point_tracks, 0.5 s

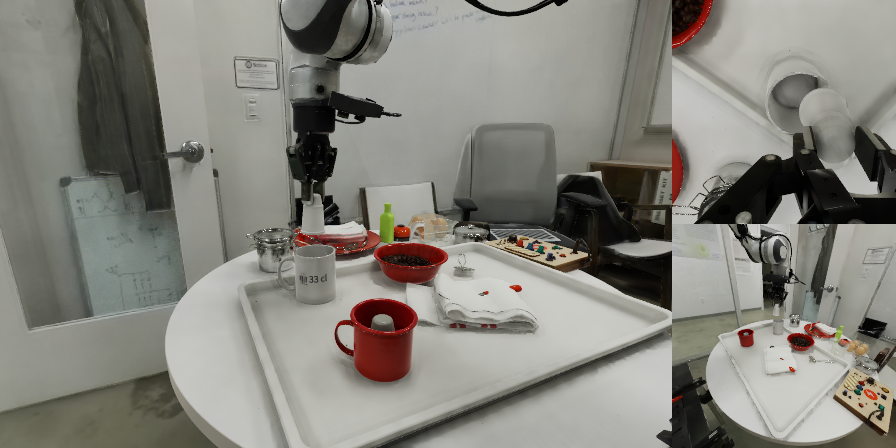R -43 -52 640, -2 98 22, -49 18 -85, 32. Camera 327, -2 -97 -26
0: (313.3, 129.2, 0.614)
1: (320.4, 194.7, 0.662)
2: (305.1, 197.8, 0.618)

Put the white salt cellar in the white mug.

0: (308.6, 164.4, 0.643)
1: (314.2, 225.3, 0.681)
2: (308.2, 227.8, 0.665)
